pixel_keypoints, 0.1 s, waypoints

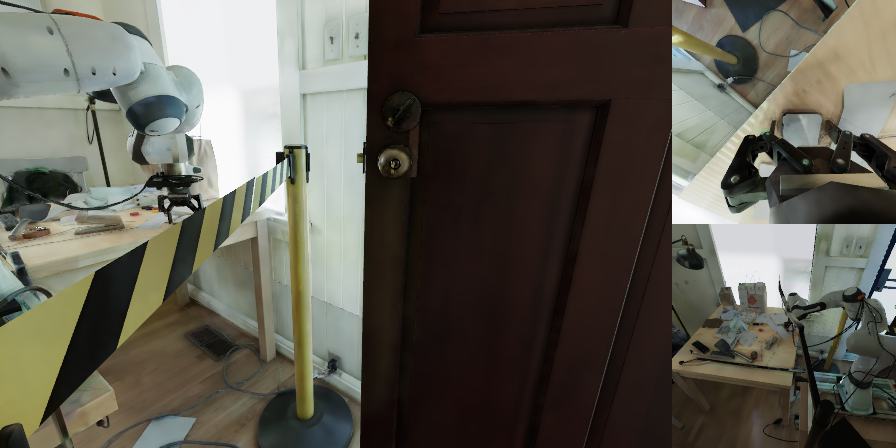R -548 -4 1175, 1 96 28, -100 4 -9, 84. Camera 325, -1 -96 -28

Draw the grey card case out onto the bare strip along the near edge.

R344448498358497496340498499
